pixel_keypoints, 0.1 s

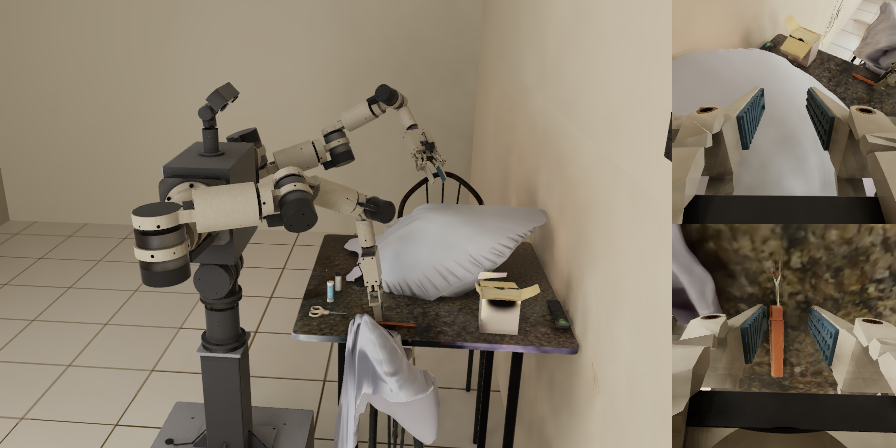R 118 242 1800, 17 93 32, 14 -34 93, 35. L 319 -143 2065, 35 84 -42, -89 16 -43, 36. Camera 876, 0 -94 -34

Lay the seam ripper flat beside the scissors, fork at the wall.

R541577496549645493550629497 L586387500593434499609430501
